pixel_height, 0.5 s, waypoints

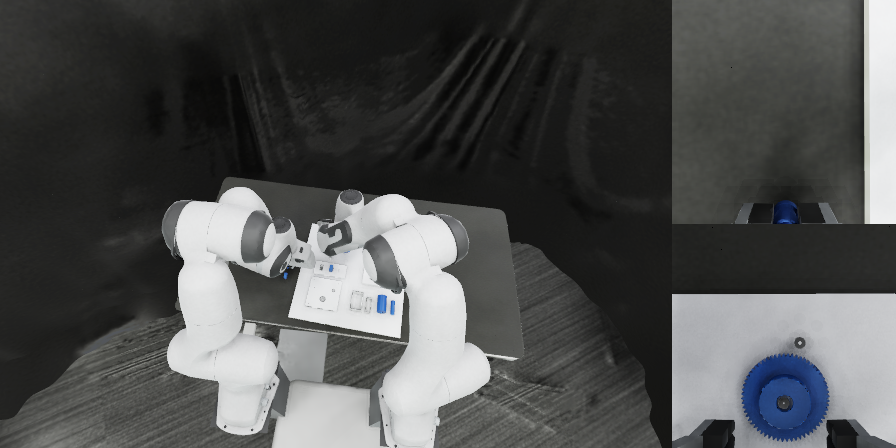R 54 1160 644, -3 100 0, 98 3 -17, 49. L -152 1192 563, 0 100 0, 98 0 -18, 12. Camera 1215, 2 85 53, 100 -2 0

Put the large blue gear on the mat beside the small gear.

R345240056500501496499 L288265021500500500488
